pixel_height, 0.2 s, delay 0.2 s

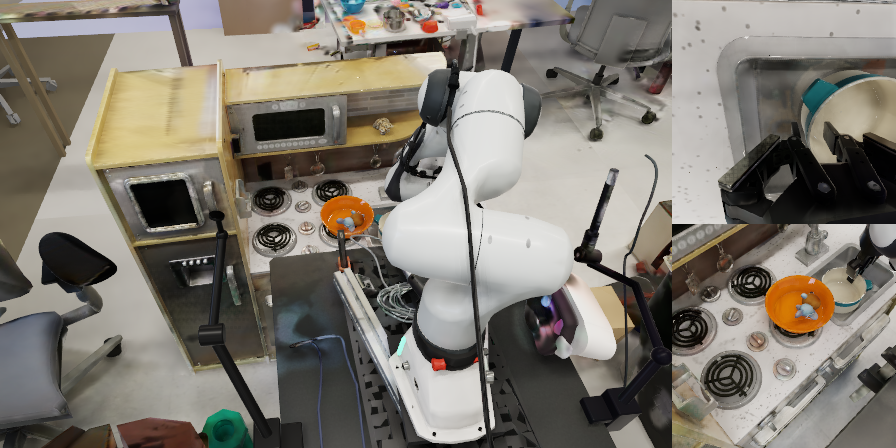R 248 1117 1017, -9 99 10, -98 -7 -18, 34. Camera 1169, 0 74 67, 100 0 0

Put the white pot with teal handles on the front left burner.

R415225047500501499466
